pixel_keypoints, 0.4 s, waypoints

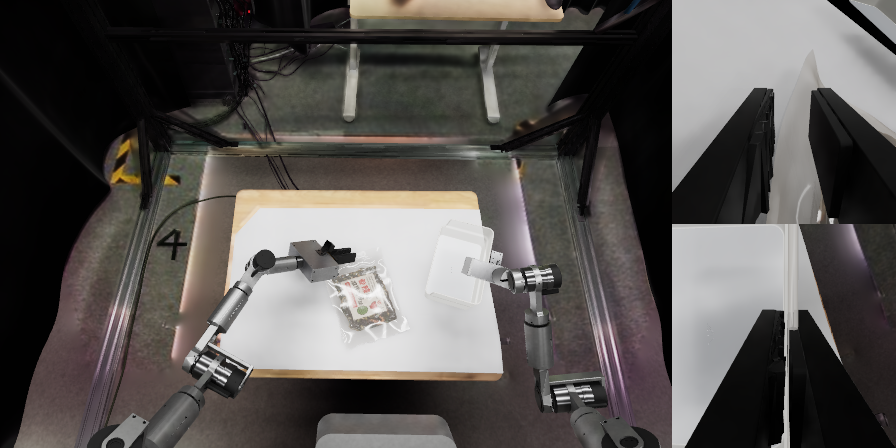R 399 126 1240, 10 3 99, 95 29 -10, 2. L 37 92 1358, 84 -8 53, 50 48 -72, 18. Camera 1292, -2 -46 -89

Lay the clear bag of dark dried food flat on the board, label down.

R657576500643570499648571500 L477554496515549501511543491
